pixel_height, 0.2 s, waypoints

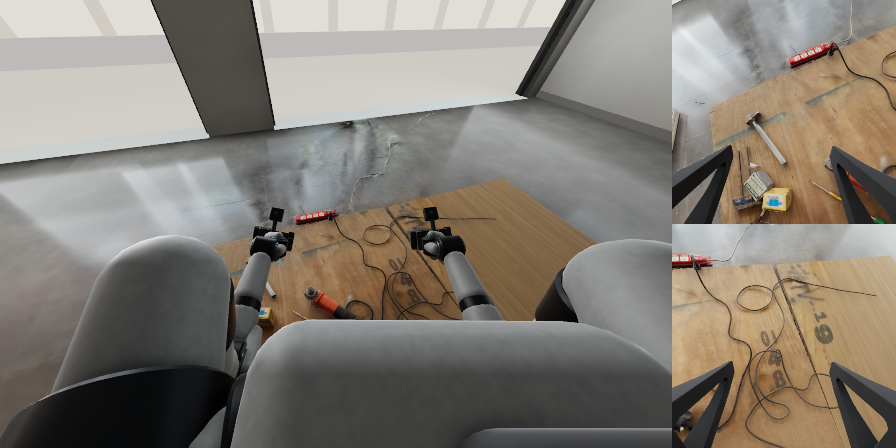R 350 621 528, 15 66 73, 98 -20 -1, 89. L -217 629 526, -13 66 74, 98 22 -3, 89. Base. Camera 1140, 1 73 69, 100 -2 0

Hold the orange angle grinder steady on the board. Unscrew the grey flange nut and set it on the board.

R426236519500500500499 L276236511500500500501 B509504495
